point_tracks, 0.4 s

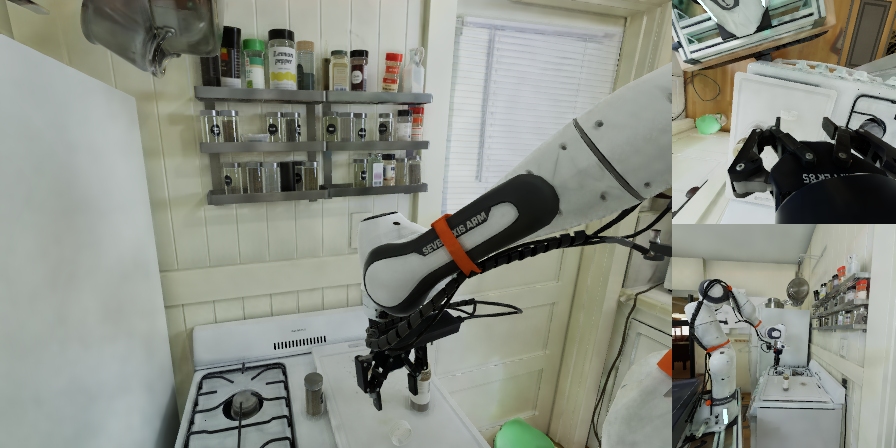R 113 326 607, 11 99 10, -91 14 -38, 73. Camera 638, 0 -97 -23
0: (389.9, 337.4, 0.595)
1: (416.6, 390.2, 0.625)
2: (374.6, 407.7, 0.589)

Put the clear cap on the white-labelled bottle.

0: (395.8, 346.8, 0.620)
1: (420.6, 401.2, 0.642)
2: (376.6, 412.9, 0.615)
